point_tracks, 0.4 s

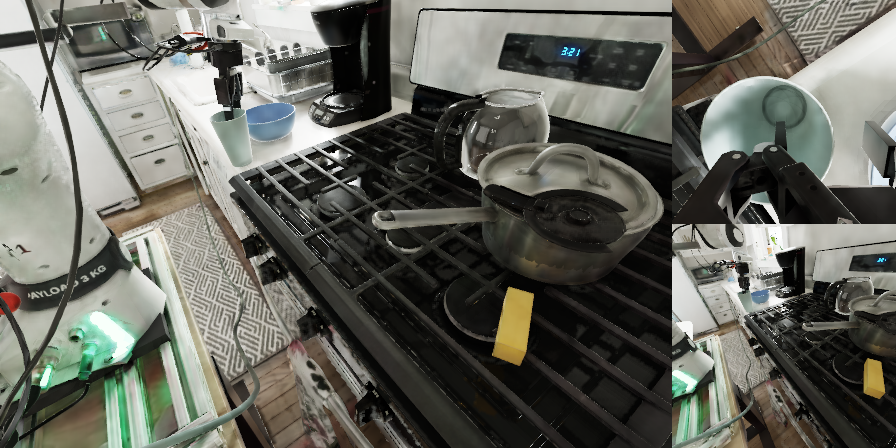R -262 -278 838, -4 85 52, 3 -52 85, 60. Camera 385, -11 -78 -62
0: (227.0, 63.0, 0.776)
1: (228.6, 119.0, 0.805)
2: (237.9, 111.5, 0.872)

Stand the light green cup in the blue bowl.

0: (226.7, 62.2, 0.774)
1: (228.2, 118.4, 0.802)
2: (237.7, 110.8, 0.871)
